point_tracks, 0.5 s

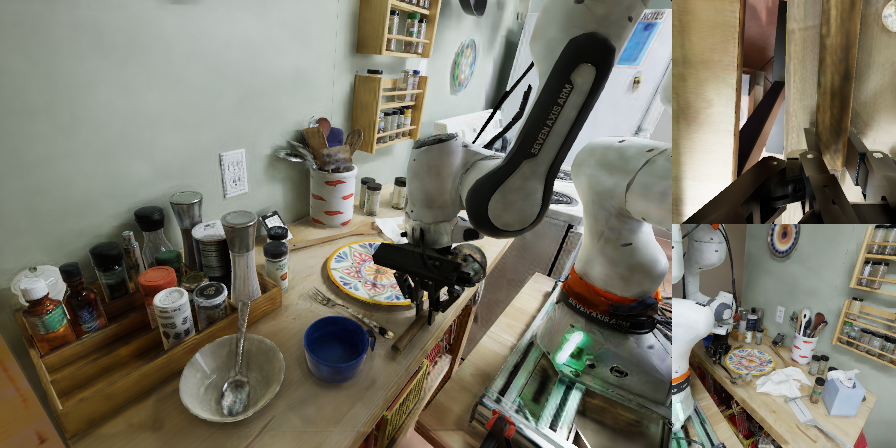R 178 182 642, 6 92 38, -77 -20 60, 22. Camera 460, 5 -89 -45
0: (428.5, 262.3, 0.597)
1: (435.5, 319.4, 0.630)
2: (415.7, 311.6, 0.655)

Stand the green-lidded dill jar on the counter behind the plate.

0: (431.0, 231.3, 0.574)
1: (444.7, 294.2, 0.601)
2: (411.2, 283.0, 0.640)
